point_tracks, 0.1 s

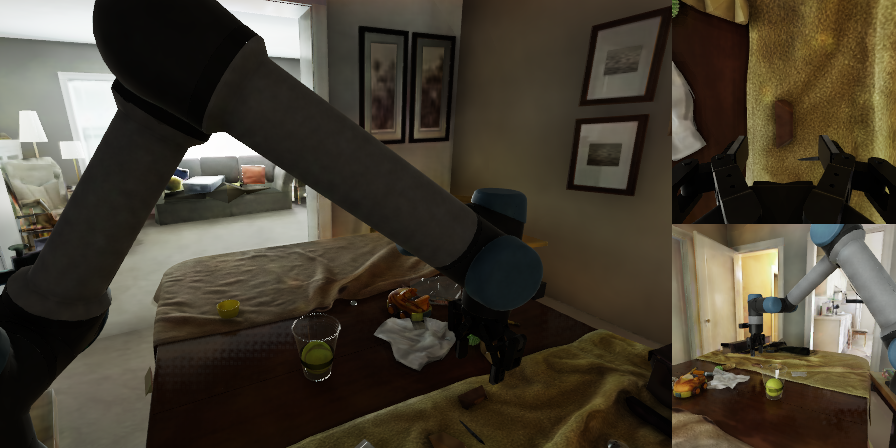R 248 243 569, 0 96 26, 44 24 -87, 63. Camera 478, -1 -96 -26
0: (486.3, 301.0, 0.538)
1: (459.8, 349.5, 0.605)
2: (498.7, 378.4, 0.533)

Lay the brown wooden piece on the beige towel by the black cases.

0: (489.9, 276.5, 0.526)
1: (458.1, 325.7, 0.603)
2: (509.1, 359.6, 0.512)
